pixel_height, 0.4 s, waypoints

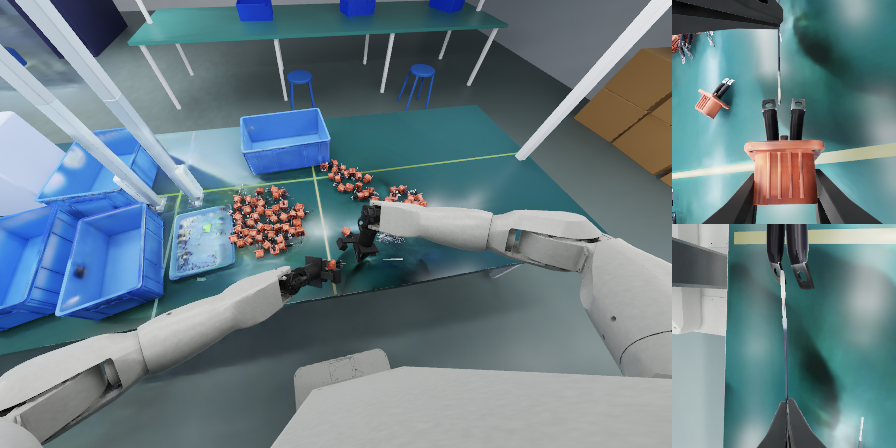R 104 766 334, -14 92 -37, -25 33 91, 1. L -18 752 304, 54 67 51, 2 60 -80, 32. Base. Head -12 57. Camera 852, 1 84 55, 100 -2 0

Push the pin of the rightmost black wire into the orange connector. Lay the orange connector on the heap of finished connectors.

R358260084500499500499 L328266100500500500468 B500500500
